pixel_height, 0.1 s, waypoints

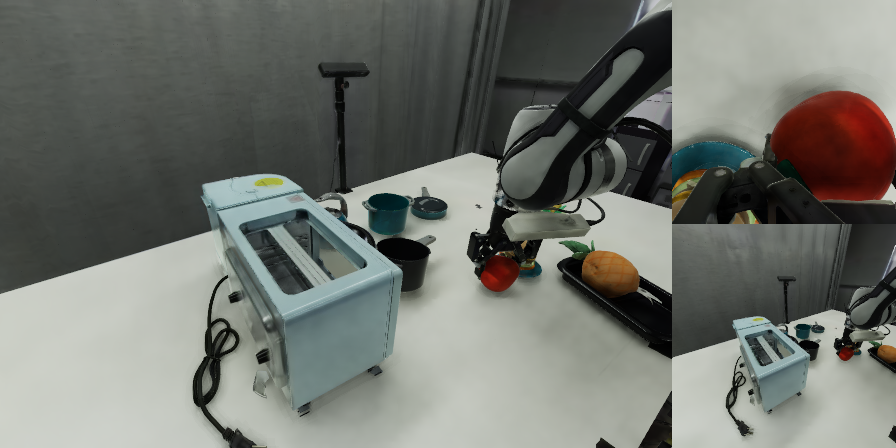R 342 450 568, 0 100 -1, -100 0 -8, 70. Camera 484, -1 50 87, 100 1 0

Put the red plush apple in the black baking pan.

R513249100500499500460
